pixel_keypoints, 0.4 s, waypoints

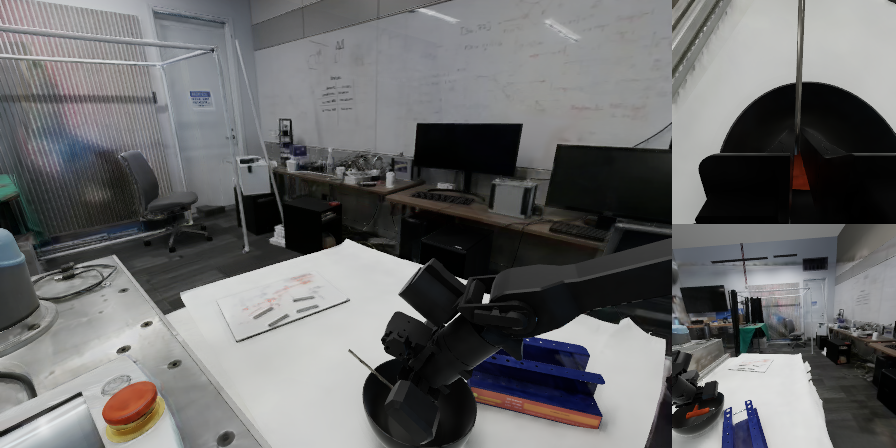R 97 258 500, -45 71 54, 48 -32 82, 3. Camera 490, -2 -94 -34

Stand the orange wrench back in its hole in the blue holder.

R617650465563720474567707467
